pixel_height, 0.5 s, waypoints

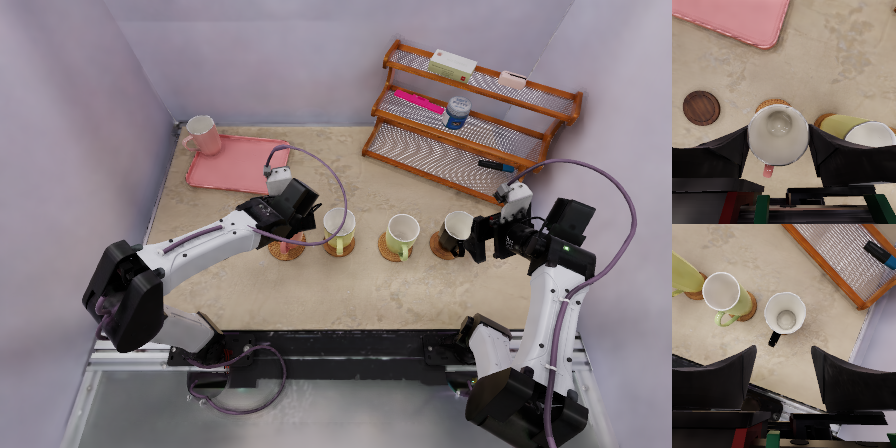R 346 675 336, -27 66 71, 94 1 34, 85. L -125 735 409, -13 73 67, 98 -1 21, 82. Camera 851, 0 88 48, 100 0 0

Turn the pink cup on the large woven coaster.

R484237177500500500501 L282219126503494503459
